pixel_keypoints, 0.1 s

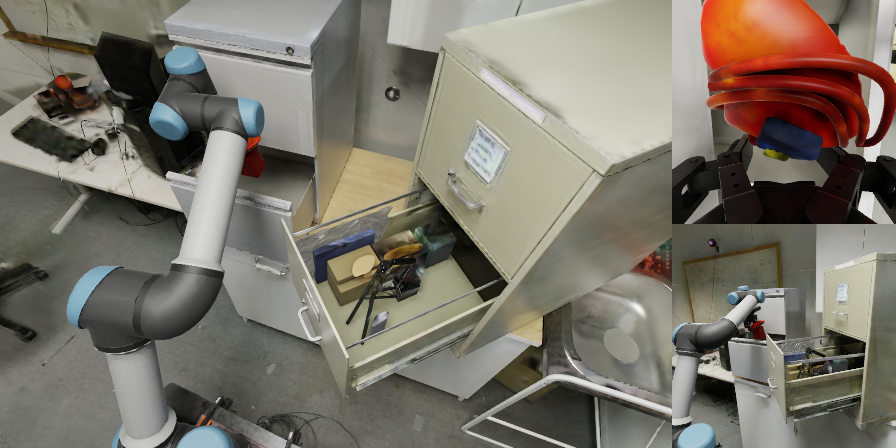R -297 -205 1039, 9 48 87, -29 85 -44, 56. Camera 1102, 1 -61 -79

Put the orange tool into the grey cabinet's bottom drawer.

R390380581405417561399430577
